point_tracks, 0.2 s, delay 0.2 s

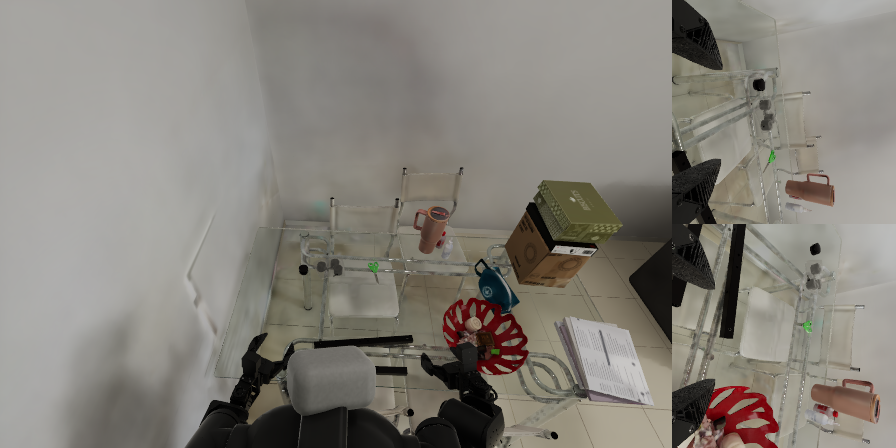R 336 423 1108, -17 -17 97, 98 -14 15, 92. L -193 392 1147, 32 -47 82, 94 26 -22, 92. Camera 1303, 1 -70 -71
0: (454.4, 370.9, 0.991)
1: (420.1, 352.9, 1.100)
2: (451.3, 346.3, 1.116)
10: (263.4, 364.8, 1.049)
11: (295.5, 342.0, 1.135)
12: (266.4, 331.2, 1.160)

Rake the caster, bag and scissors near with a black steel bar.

10: (293.0, 352.3, 1.118)
11: (328.4, 346.7, 1.176)
12: (307.9, 324.8, 1.229)
